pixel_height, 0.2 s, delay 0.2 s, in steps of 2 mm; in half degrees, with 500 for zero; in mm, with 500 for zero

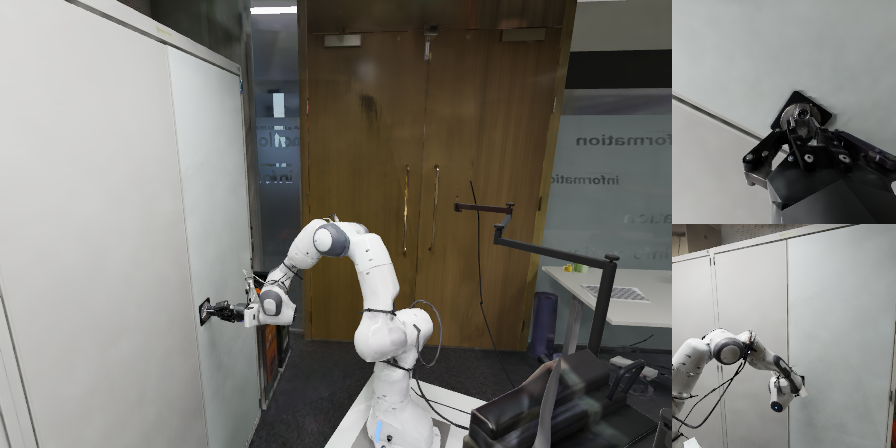R -497 672 1280, -100 1 10, 6 85 53, 29. Camera 915, 0 24 97, 100 0 0

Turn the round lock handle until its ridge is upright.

R208311121574500493471
